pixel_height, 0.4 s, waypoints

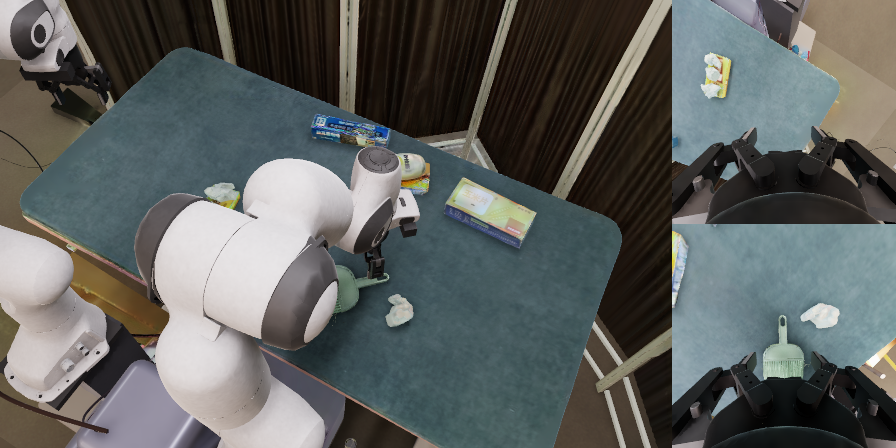R 75 1051 588, -1 100 -1, 23 -1 -97, 85. L -547 897 890, -1 100 0, -100 -1 0, 84. Camera 1179, 1 84 54, 100 -1 0

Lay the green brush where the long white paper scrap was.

done
